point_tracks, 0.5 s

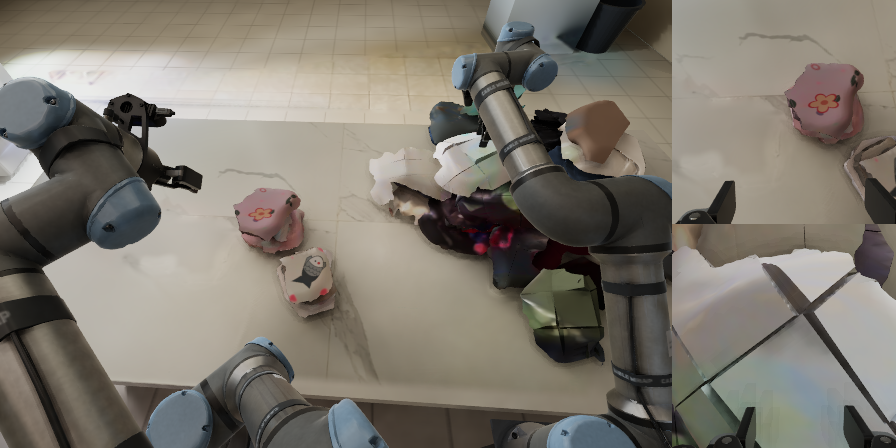R 453 -265 1073, 4 66 75, 15 -75 64, 63. L -314 -71 667, 2 15 99, 100 6 -3, 88. Camera 905, -1 -62 -79
0: (493.2, 103.5, 0.983)
1: (483.1, 147.0, 1.046)
2: (479.8, 131.3, 1.100)
10: (137.2, 167.7, 0.549)
11: (201.3, 188.8, 0.665)
12: (146.7, 185.4, 0.669)

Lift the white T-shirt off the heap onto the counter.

0: (491.7, 104.9, 0.986)
1: (481.6, 148.2, 1.050)
2: (478.5, 132.4, 1.103)
